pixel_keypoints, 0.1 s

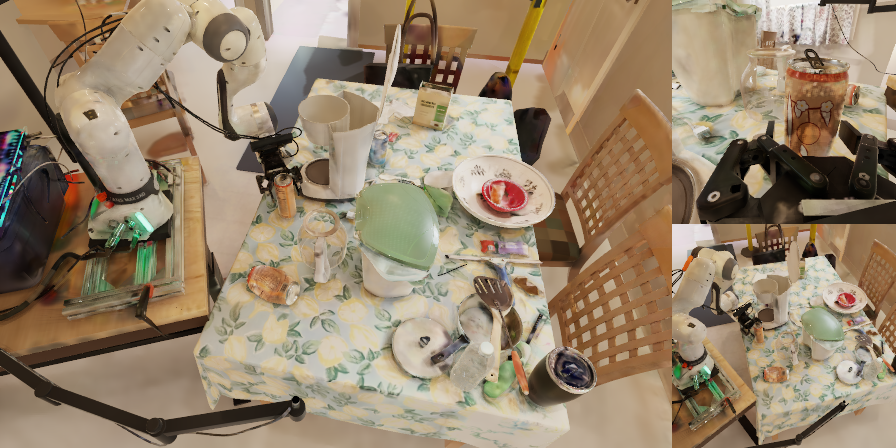R -157 -85 1184, 36 81 -46, -93 28 -24, 79. Camera 932, 1 -64 -77

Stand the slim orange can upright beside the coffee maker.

R436402493461440493433450494
